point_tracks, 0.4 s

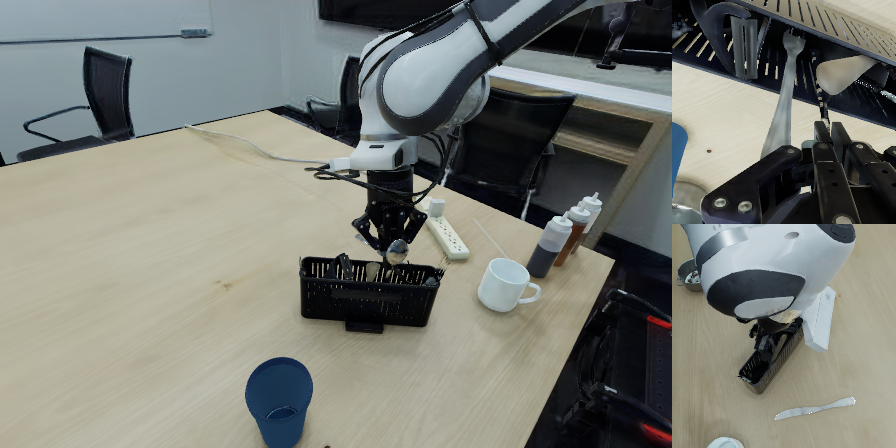R 94 65 588, 5 95 31, 95 -14 28, 8. Camera 546, 5 -82 -58
0: (389.9, 193.9, 0.551)
1: (382.6, 262.7, 0.584)
2: (397.4, 259.9, 0.592)

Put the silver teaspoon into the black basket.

0: (387.1, 202.8, 0.567)
1: (381.8, 268.8, 0.602)
2: (392.2, 266.8, 0.607)
